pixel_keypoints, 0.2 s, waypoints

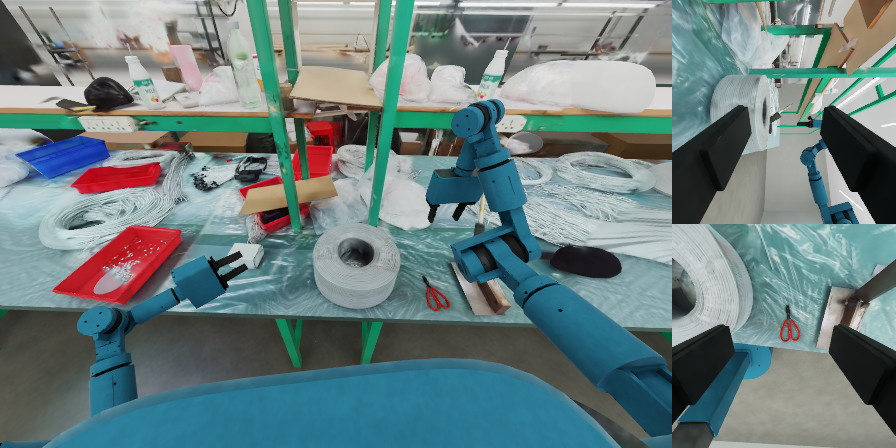R 327 -22 695, 0 72 69, 99 -8 7, 72. L -287 114 684, 77 -43 47, 2 -73 -68, 52. Base. Head -6 43. Camera 766, 0 -73 -68

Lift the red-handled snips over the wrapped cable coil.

R620450523592498521620495521 L363590499401546505408566496 B500500501
